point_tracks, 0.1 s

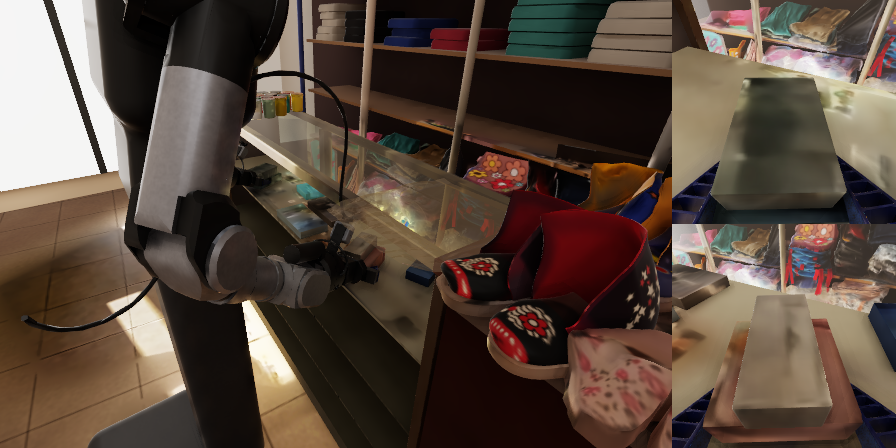R 54 95 915, 45 -10 89, 88 24 -42, 96. L -288 -171 1389, 52 -8 85, 83 27 -48, 86. Camera 553, 0 -87 -49
0: (336.1, 272.2, 0.808)
1: (337.3, 255.6, 0.939)
2: (379.1, 268.6, 0.891)
10: (236.6, 178.4, 1.286)
11: (270.7, 182.0, 1.363)
12: (250.2, 176.2, 1.414)

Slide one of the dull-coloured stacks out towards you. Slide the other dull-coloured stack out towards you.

0: (335.1, 272.1, 0.812)
1: (343.3, 257.8, 0.934)
2: (370.2, 266.1, 0.903)
10: (236.7, 178.8, 1.289)
11: (266.7, 181.2, 1.376)
12: (254.2, 177.7, 1.407)
